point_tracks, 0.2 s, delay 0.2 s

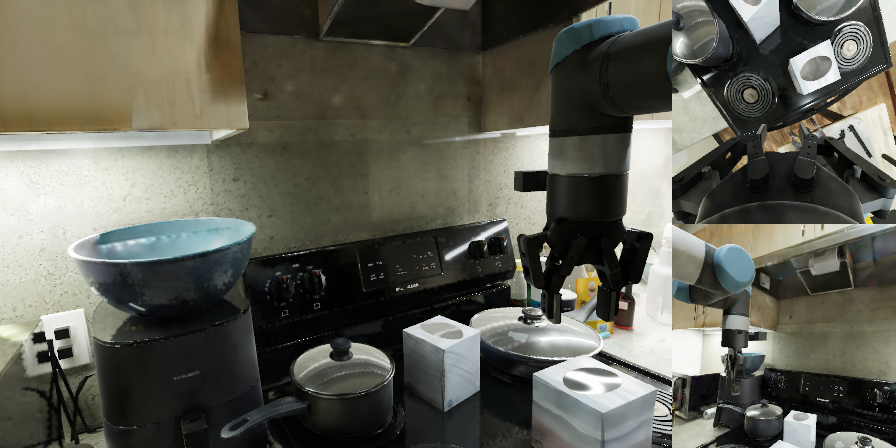R 280 96 454, 6 98 17, 100 -5 -4, 50. Camera 484, -6 -98 -17
0: (584.7, 204.2, 0.433)
1: (548.5, 308.9, 0.455)
2: (610.4, 306.1, 0.453)

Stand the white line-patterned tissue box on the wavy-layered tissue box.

0: (499.9, 219.6, 0.547)
1: (477.1, 305.1, 0.560)
2: (520.4, 298.6, 0.574)
